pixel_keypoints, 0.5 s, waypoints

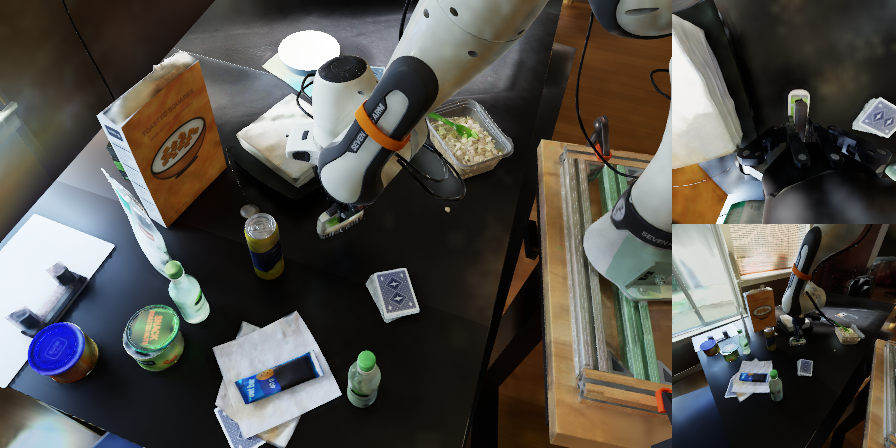R 5 -24 993, -1 57 82, 60 66 -45, 20. Camera 856, 0 -56 -83

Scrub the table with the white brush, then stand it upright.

R497458470495509470501521478
